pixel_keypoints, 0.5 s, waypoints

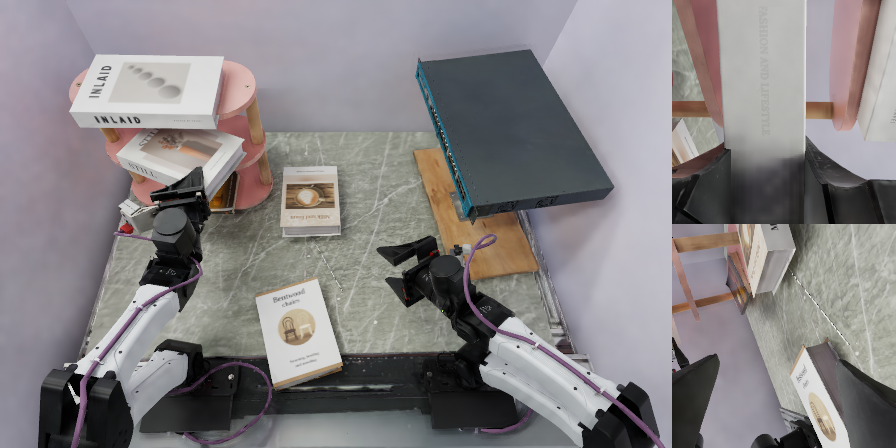R 119 91 907, -42 -42 80, 27 79 56, 88. L -293 -95 858, -27 -80 54, 7 -58 -81, 39. Camera 966, 2 -52 -85

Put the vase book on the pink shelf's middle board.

R584597492550520487555578493 L368501500361422506365445496
